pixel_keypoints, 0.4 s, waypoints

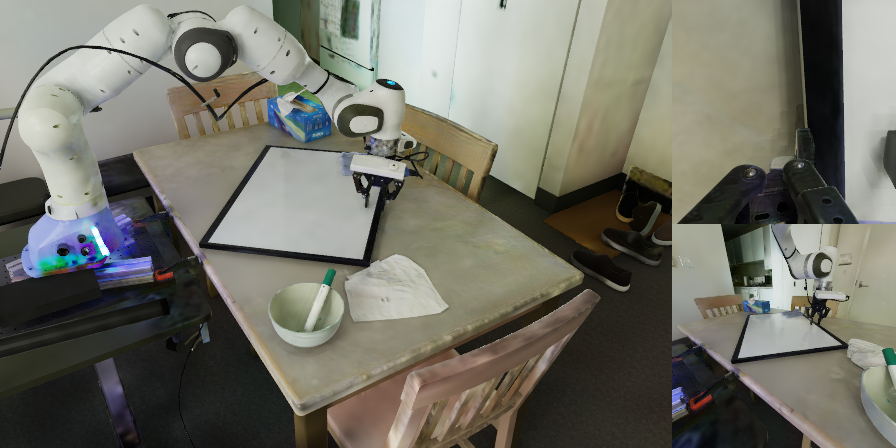R 107 -53 1525, -7 83 56, -96 -21 20, 43. Camera 822, 0 -84 -55

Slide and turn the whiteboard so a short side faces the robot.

R553422503553482507531472502
